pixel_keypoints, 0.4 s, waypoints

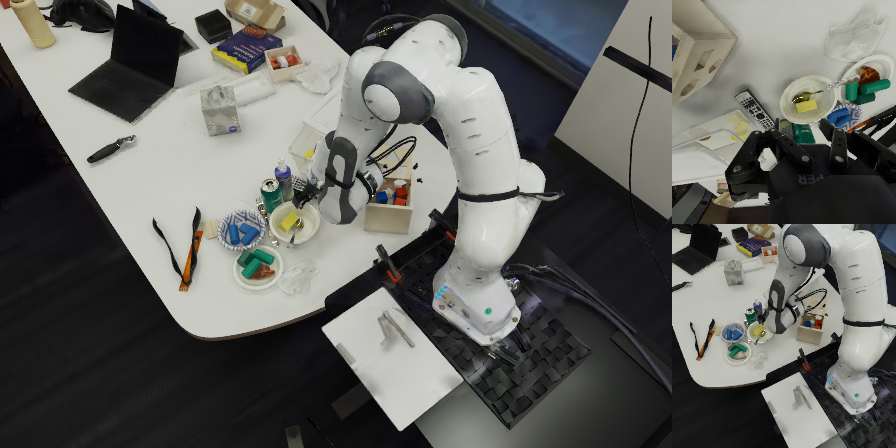R -76 -71 1387, -24 34 91, -77 50 -40, 73. Camera 1274, 0 -55 -83

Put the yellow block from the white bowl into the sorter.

R470468546468476541451502541
